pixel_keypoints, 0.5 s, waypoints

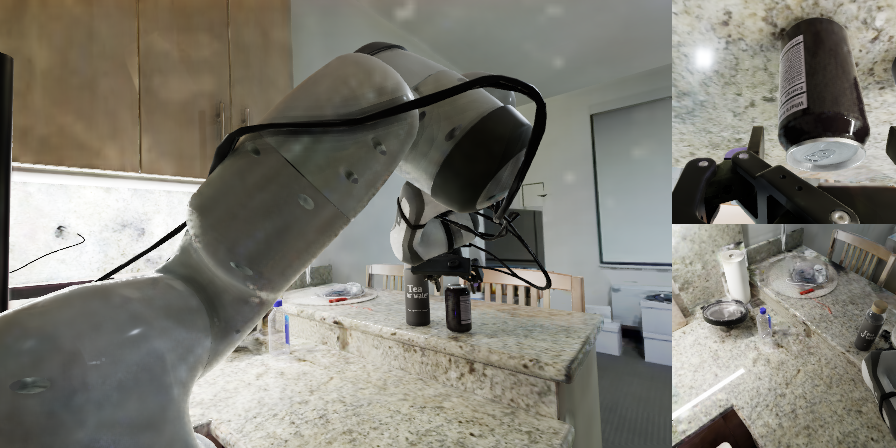R 328 182 885, 37 81 46, -83 6 56, 88. Camera 567, -4 -100 3

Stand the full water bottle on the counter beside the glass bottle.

R578517491612568485572573481
